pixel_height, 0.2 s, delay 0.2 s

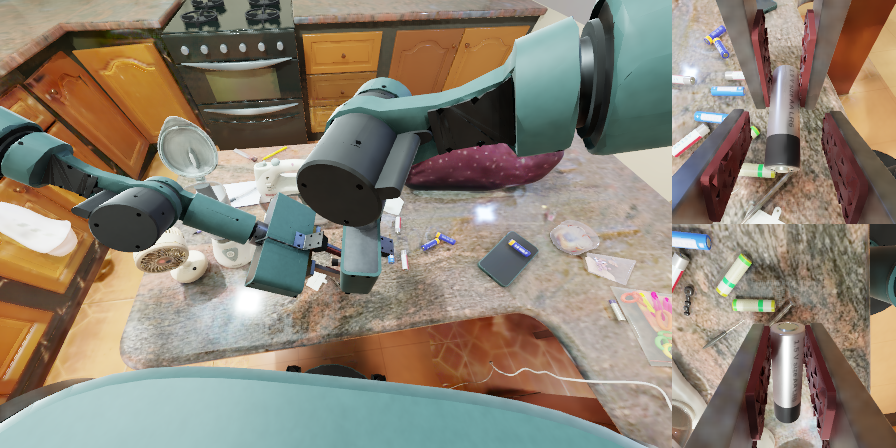R 34 380 167, 0 100 0, -8 0 -100, 14. L 5 385 169, 81 58 -7, -9 0 -100, 33. Base. Head 5 57. Camera 523, 0 84 55, 100 -1 0

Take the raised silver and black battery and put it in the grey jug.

R355262142500500500486 L339262136499500500470 B500500500 E500500
